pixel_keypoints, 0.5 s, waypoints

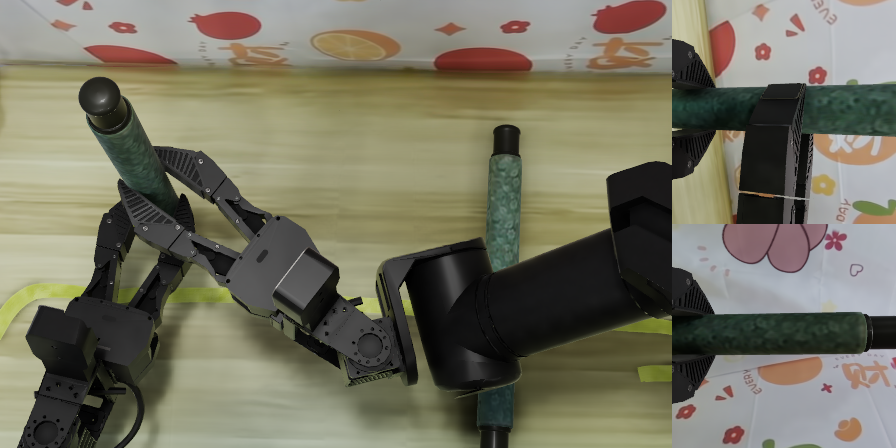R -171 -43 872, -80 -57 17, 60 -77 23, 33. L -171 -18 955, 24 -85 47, 97 24 -7, 34. Camera 1021, 0 -28 -96

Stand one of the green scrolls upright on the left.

R416547508299456511324411506 L286638508351485507304468507
